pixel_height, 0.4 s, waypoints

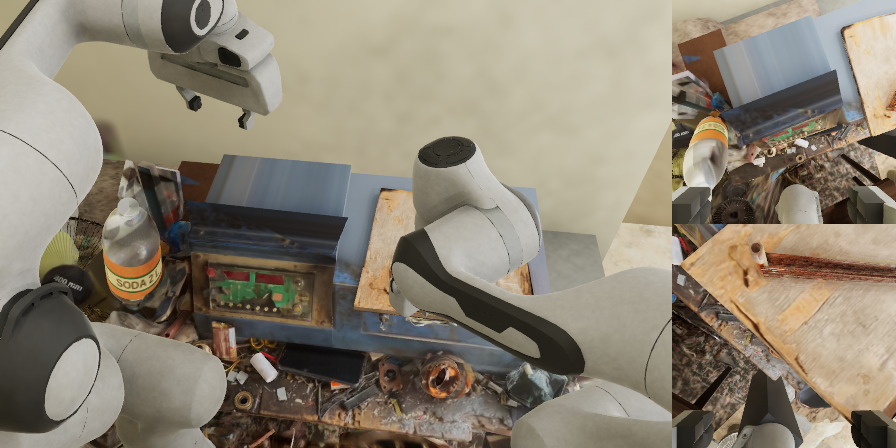R 173 738 571, 14 99 2, 80 -13 58, 78. L -169 518 728, 0 100 4, 89 2 -46, 77. Camera 1090, 0 72 69, 100 0 0

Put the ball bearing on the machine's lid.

R350308310499418493492 L255038694495545500501
